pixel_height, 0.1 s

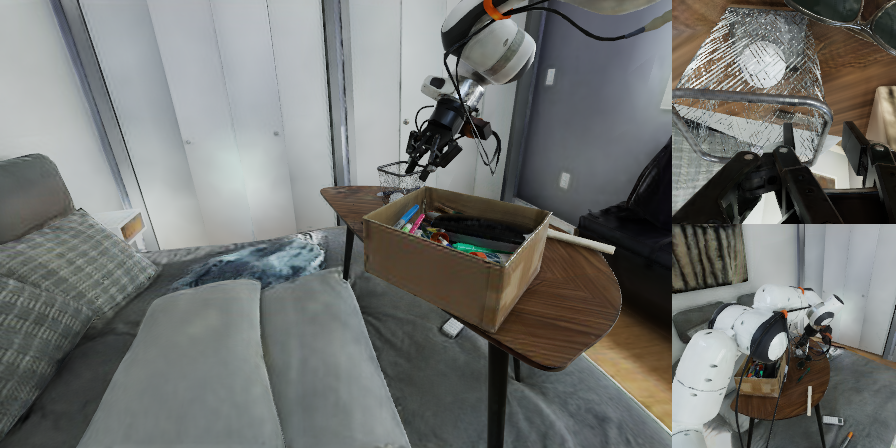R 174 227 728, -52 81 -27, 56 8 -83, 40. Camera 332, -3 43 90, 100 6 0

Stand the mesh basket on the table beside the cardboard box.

R416176100502502500500
